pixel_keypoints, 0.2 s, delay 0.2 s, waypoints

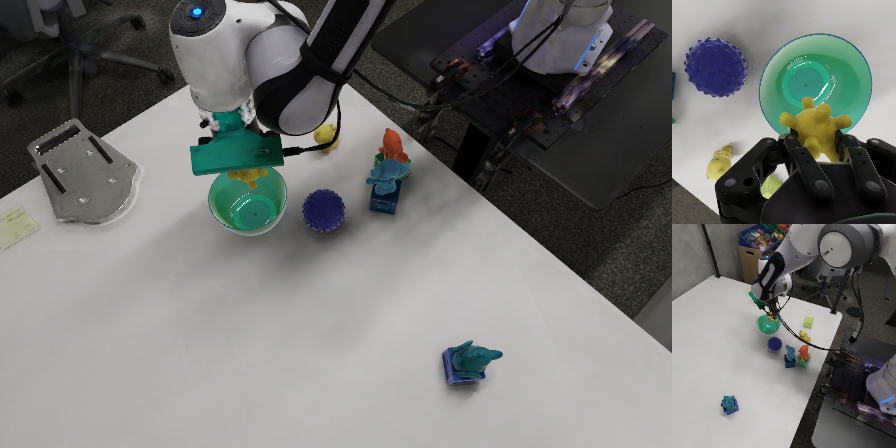R -163 -104 827, -1 41 91, -99 11 -6, 39. Camera 826, -1 -44 -90

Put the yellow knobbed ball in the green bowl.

R401406560419457549408458552
